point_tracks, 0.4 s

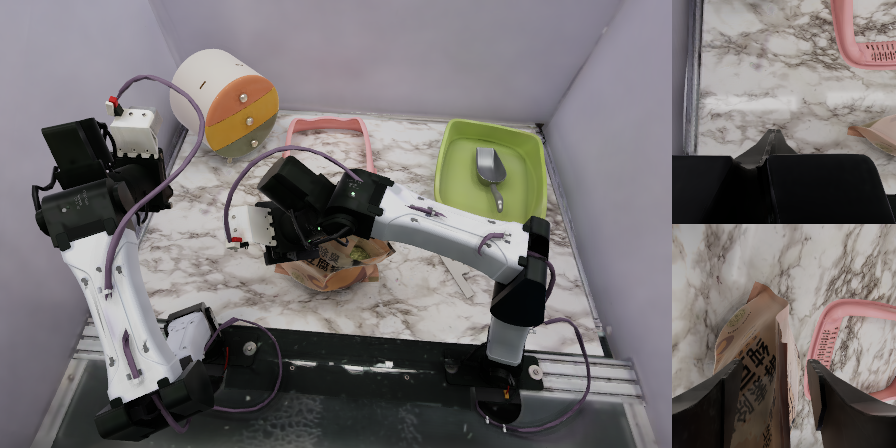R -91 26 691, -59 24 77, -20 -97 15, 54. L -304 -64 657, 3 -37 93, 100 5 -1, 0. Camera 827, 1 -54 -84
0: (323.5, 222.0, 0.598)
1: (291.3, 257.1, 0.685)
2: (284.2, 218.8, 0.697)
10: (128.5, 210.6, 0.545)
11: (171.4, 188.5, 0.657)
12: (160.3, 188.0, 0.657)

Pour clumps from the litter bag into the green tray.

0: (317.0, 224.8, 0.610)
1: (286.0, 259.2, 0.696)
2: (279.6, 221.3, 0.709)
10: (128.8, 210.6, 0.545)
11: (171.6, 188.5, 0.657)
12: (160.5, 188.0, 0.657)
